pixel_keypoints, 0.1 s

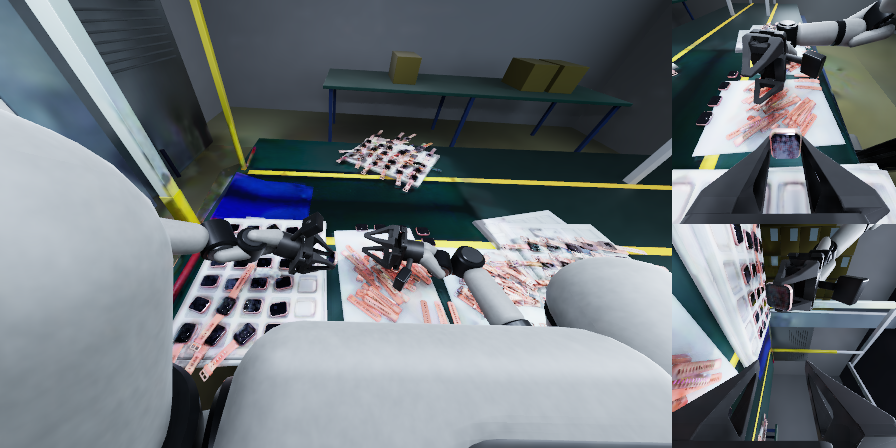R 82 50 558, -97 -17 16, 0 -71 -70, 56. L -13 87 523, 87 34 36, 2 70 -71, 36. Base. Camera 567, 4 -70 -71

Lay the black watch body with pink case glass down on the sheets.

R577542493529544497532513486 L449528519496559517496538502 B500500500
